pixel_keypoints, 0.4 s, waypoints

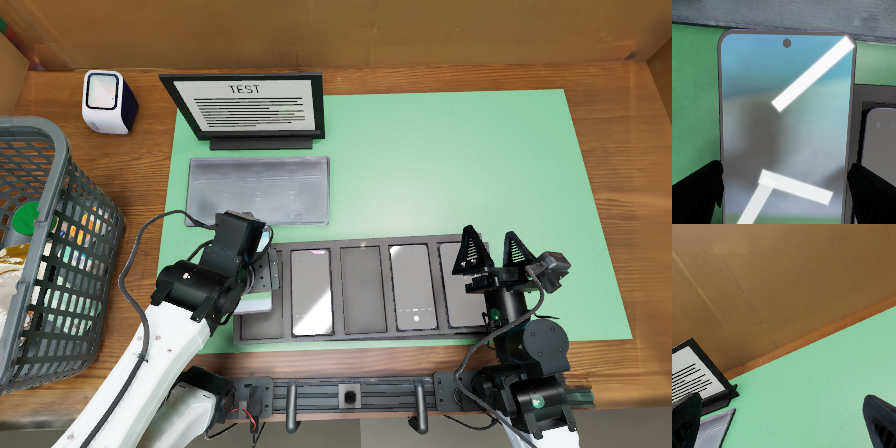R 256 20 627, -7 -94 33, 88 10 47, 95. L -158 79 696, -3 -2 100, 100 -8 3, 75. Camera 791, 0 -33 -94

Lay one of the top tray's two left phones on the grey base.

R670628500 L374447589414454574372455576
